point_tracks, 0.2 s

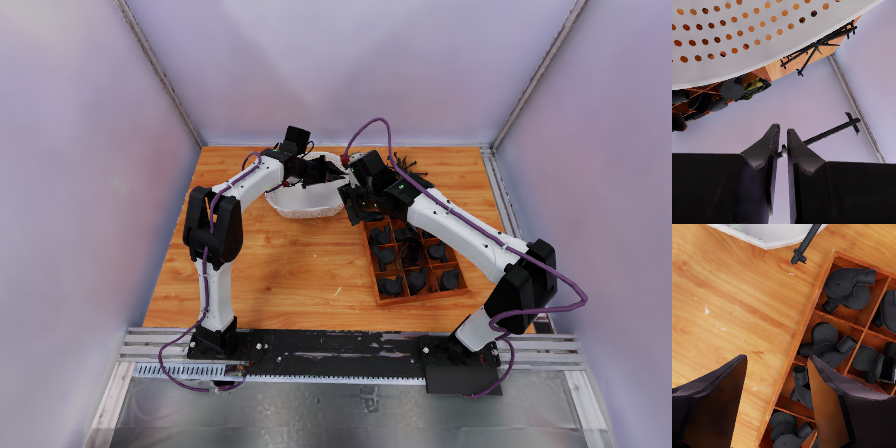R 62 -32 784, -29 -6 95, 88 -42 25, 50. L 12 -148 897, 62 6 78, -1 -100 8, 3. Camera 853, -2 -51 -86
0: (378.5, 212.9, 0.669)
1: (347.7, 217.3, 0.775)
2: (370.2, 206.7, 0.793)
10: (313.3, 167.4, 0.803)
11: (339.9, 171.9, 0.898)
12: (339.9, 179.4, 0.896)

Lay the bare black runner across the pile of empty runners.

0: (370.5, 199.2, 0.670)
1: (344.5, 199.7, 0.781)
2: (369.1, 193.5, 0.792)
10: (313.6, 166.9, 0.802)
11: (339.4, 171.8, 0.898)
12: (339.6, 178.3, 0.897)
